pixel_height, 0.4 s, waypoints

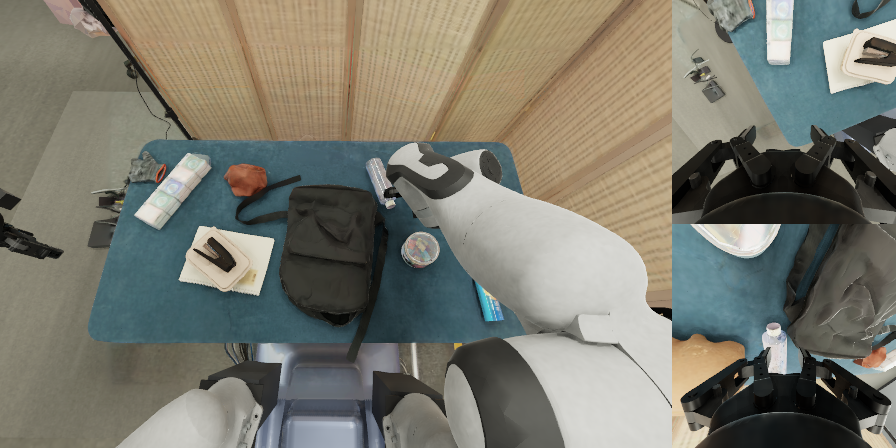R 186 719 374, -33 89 30, -93 -26 -27, 44. L -656 584 170, 0 100 0, 90 0 -43, 85. Camera 835, 1 93 36, 100 -1 0

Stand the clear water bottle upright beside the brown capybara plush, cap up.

R397194110502501498501 L042245250
